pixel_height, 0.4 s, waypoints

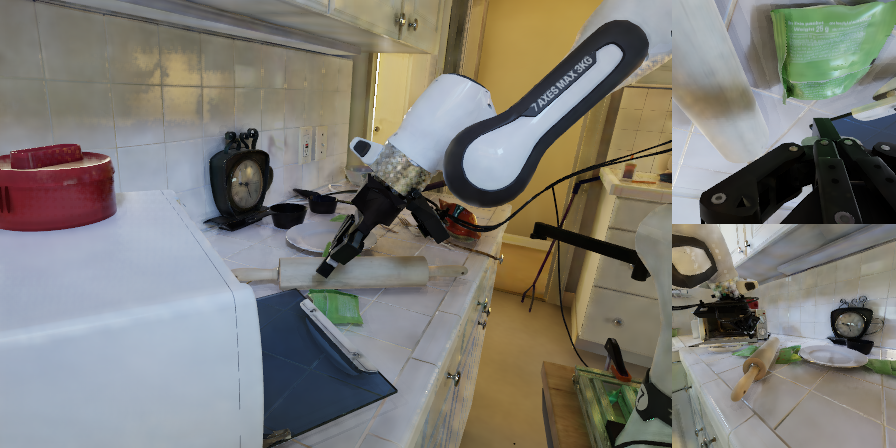R -1 276 629, -53 85 2, -2 1 -100, 0. Camera 352, 2 30 95, 100 -6 0

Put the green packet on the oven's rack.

R329270076499499500501
